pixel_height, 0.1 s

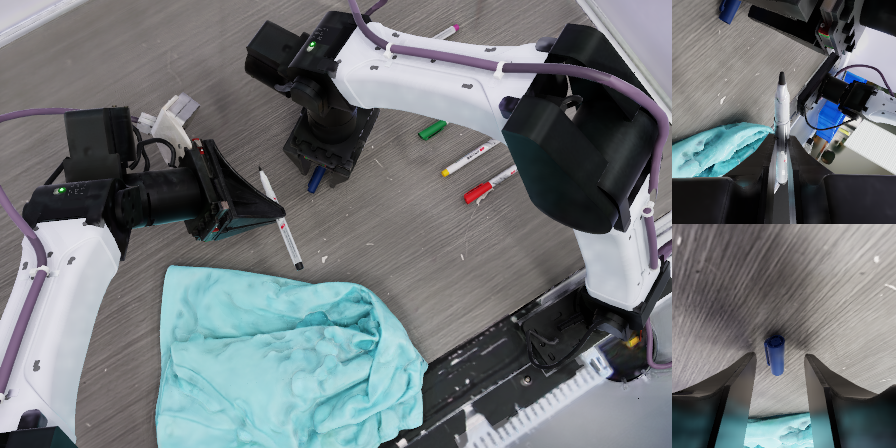R -20 739 219, 0 100 -2, 91 -1 -42, 38. L -79 651 146, 78 56 28, 50 -82 27, 9. Camera 759, 0 98 19, 100 0 0

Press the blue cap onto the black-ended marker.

R322170012502501499501 L265204130510509492491
